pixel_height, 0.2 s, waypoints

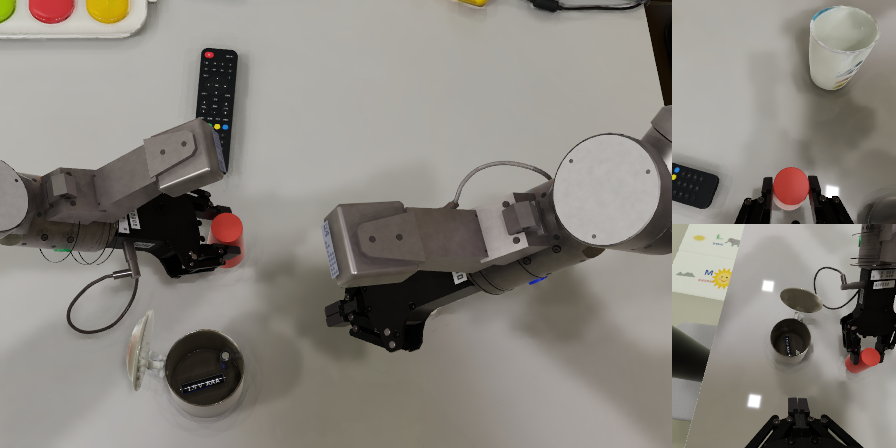R 81 662 179, -60 79 -11, -18 0 98, 0. L -17 783 290, 72 67 19, 25 1 -97, 33. Camera 861, 11 93 36, 99 -12 0

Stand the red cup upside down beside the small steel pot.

R337315199500500500500 L222237058500499500488
